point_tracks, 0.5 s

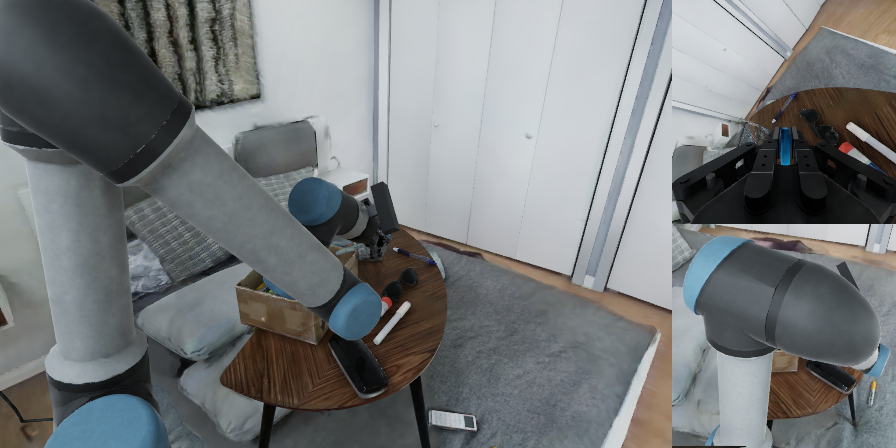R 103 23 838, 49 21 85, 20 92 -34, 12. Camera 599, -6 -89 -45
0: (359.0, 223.1, 0.736)
1: (381.6, 228.0, 0.843)
2: (385.1, 241.6, 0.832)

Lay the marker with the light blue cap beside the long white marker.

0: (374.1, 217.9, 0.700)
1: (395.8, 228.9, 0.805)
2: (398.6, 237.6, 0.797)
